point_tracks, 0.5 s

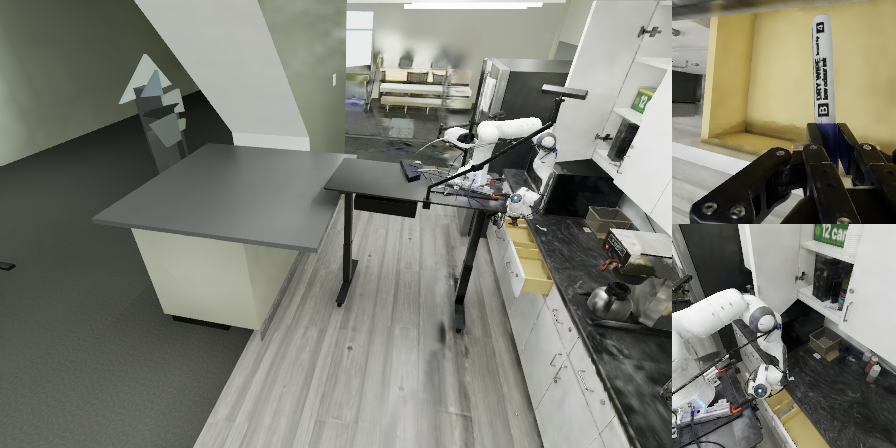R 1311 -3 2511, 37 49 79, -10 87 -49, 17. Camera 1355, 0 -84 -54
0: (514.6, 215.4, 2.416)
1: (513.5, 221.5, 2.520)
2: (514.3, 225.9, 2.502)

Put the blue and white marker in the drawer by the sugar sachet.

0: (513.7, 215.8, 2.424)
1: (513.5, 223.4, 2.521)
2: (514.1, 225.7, 2.510)
